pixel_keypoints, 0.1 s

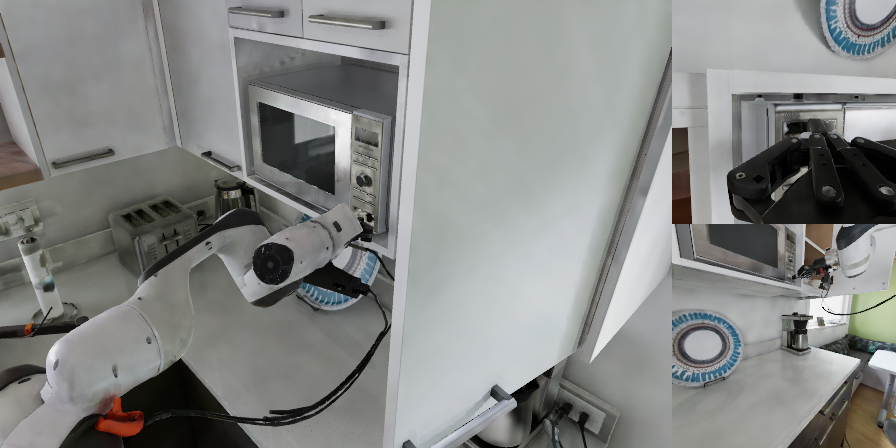R 51 -3 1058, 45 -19 87, -88 -23 41, 0. Camera 1058, 0 -88 -48

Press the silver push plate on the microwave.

R505507509533495508523491510
